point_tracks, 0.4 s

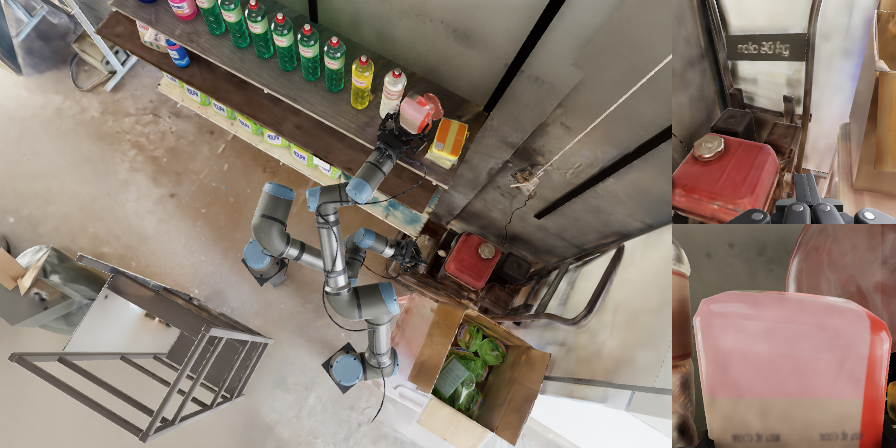R 249 -335 1388, 61 -78 13, 79 59 -14, 87. L 359 160 1820, 85 37 38, -28 92 -26, 0. Camera 2099, 0 -26 -96
0: (393.5, 145.3, 1.372)
1: (402.3, 106.2, 1.395)
2: (430.7, 125.6, 1.380)
10: (401.2, 253.2, 1.774)
11: (424.0, 265.7, 1.817)
12: (425.1, 261.0, 1.822)

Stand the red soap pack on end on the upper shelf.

0: (393.7, 144.9, 1.367)
1: (402.4, 105.6, 1.389)
2: (431.0, 125.1, 1.375)
10: (401.1, 253.2, 1.774)
11: (424.0, 265.7, 1.817)
12: (425.1, 261.0, 1.823)
